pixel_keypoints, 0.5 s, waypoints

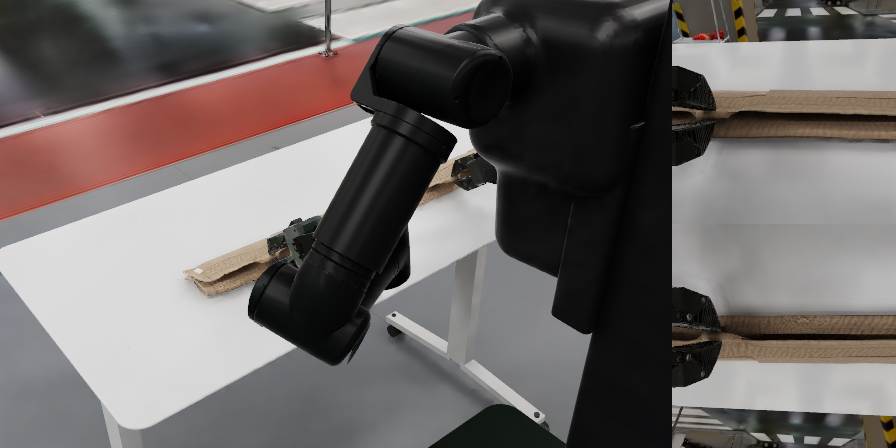R 263 -101 1615, -50 19 85, -39 -92 -2, 9. L -113 59 1358, -50 19 84, 39 92 2, 9. Camera 807, 0 -85 -53

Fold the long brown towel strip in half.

R659416501623442501620428501 L471540501441561501437547501
